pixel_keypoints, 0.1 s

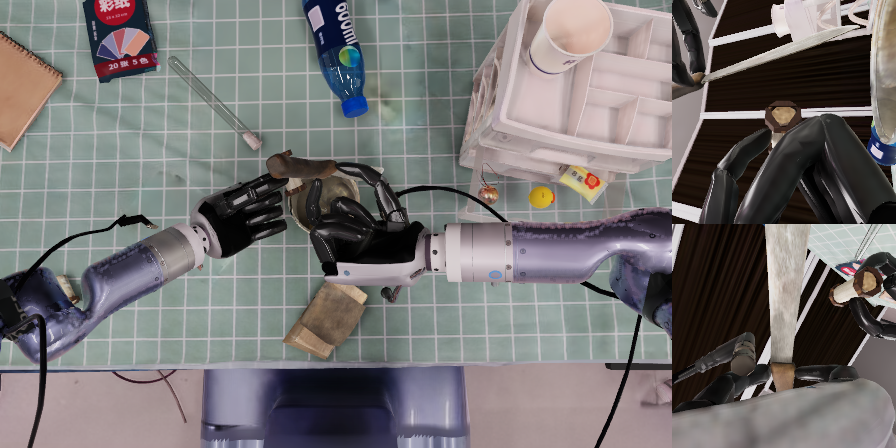R -9 -53 534, -46 -87 18, -78 49 40, 22, tips 2 95 116, -12 117 143, -13 78 80, -33 85 79, -50 86 72. L -61 -62 644, 67 -69 -26, 13 -24 96, 20, tips 13 95 115, 35 115 141, 29 86 80, 43 86 70, 61 88 61. Camera 801, -2 -11 -99

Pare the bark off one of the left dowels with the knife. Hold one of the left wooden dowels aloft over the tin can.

R524563499469412495457429482t500500500i500500500 L420538494471429485467428514t500500500i500500500
